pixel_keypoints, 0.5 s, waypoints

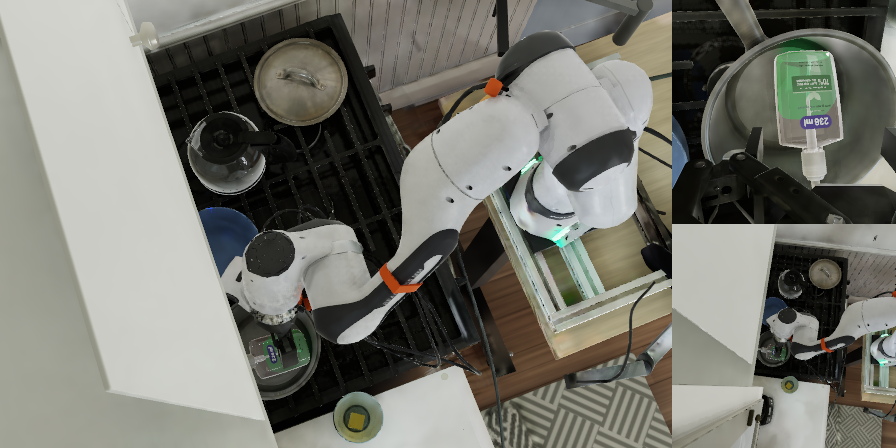R -101 194 1459, -3 45 89, 33 85 -41, 88. Camera 1640, 0 -24 -97

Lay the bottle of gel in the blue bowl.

R432666563433656559451735560
